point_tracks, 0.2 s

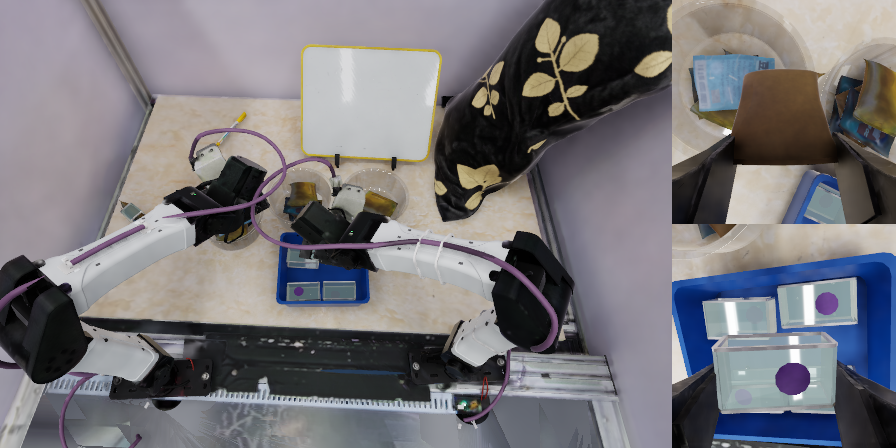R -17 56 830, -12 -12 99, 97 20 14, 75. L -205 -40 841, -19 -30 94, 87 -49 2, 68. Camera 864, 0 -49 -87
0: (334.6, 261.9, 0.711)
1: (306.5, 245.8, 0.823)
2: (349.4, 254.1, 0.836)
10: (239.5, 222.0, 0.729)
11: (259.6, 196.1, 0.842)
12: (224.2, 215.6, 0.840)

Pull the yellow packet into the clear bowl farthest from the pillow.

0: (332.7, 271.9, 0.724)
1: (320.4, 260.0, 0.843)
2: (345.3, 259.9, 0.843)
10: (237.3, 227.0, 0.771)
11: (245.5, 201.0, 0.884)
12: (210.6, 217.3, 0.865)
